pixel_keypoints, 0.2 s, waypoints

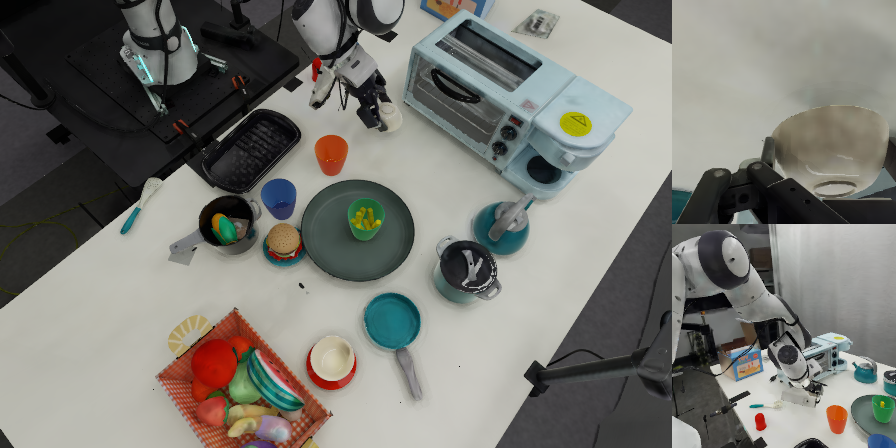R 123 -264 1063, 54 47 69, 19 -87 45, 79. Camera 880, 1 -45 -89

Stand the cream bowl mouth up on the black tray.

R524287496547353505550326488
